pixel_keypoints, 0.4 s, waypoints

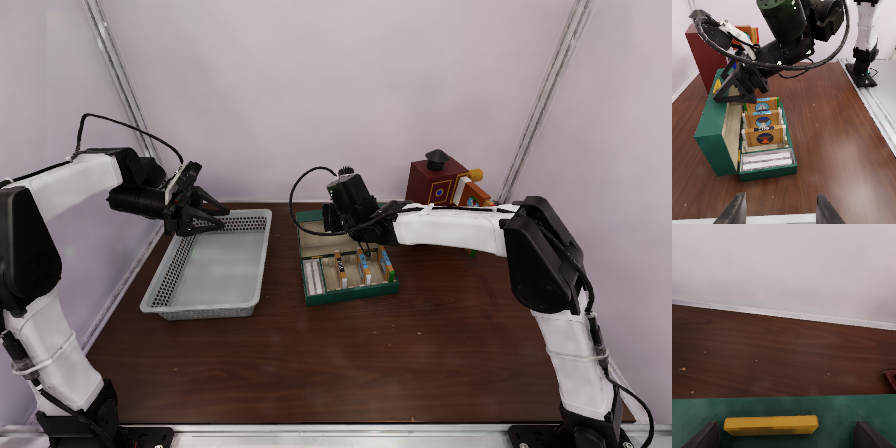R 26 -35 797, -13 -22 97, 99 -12 10, 78. L -235 -13 645, 96 21 19, 2 63 -77, 42. Camera 659, 0 -77 -63

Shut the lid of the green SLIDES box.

R517491500489478498524473501 L322470500381507496389476503
